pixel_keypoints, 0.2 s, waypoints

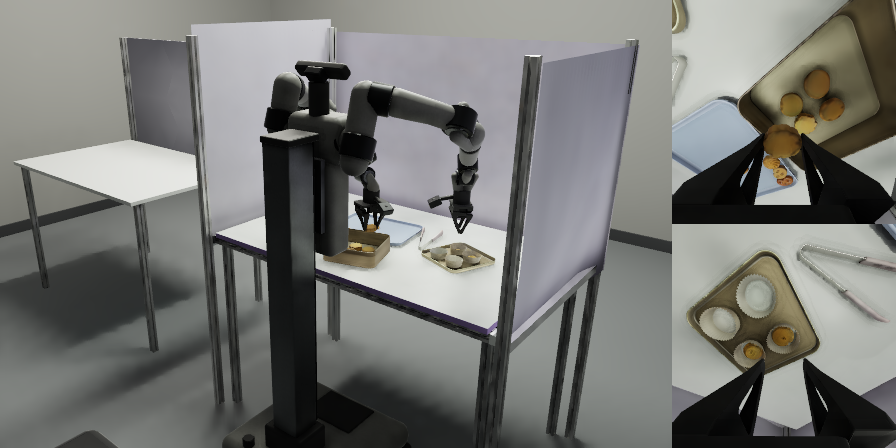R 413 13 2078, -1 94 34, 4 -34 94, 47. L 117 8 2113, -1 94 35, -88 16 -45, 44. Base. Camera 819, 0 -94 -34

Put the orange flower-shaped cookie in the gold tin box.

R625455500624512498621500502 L534460493526512495540507492 B500500500
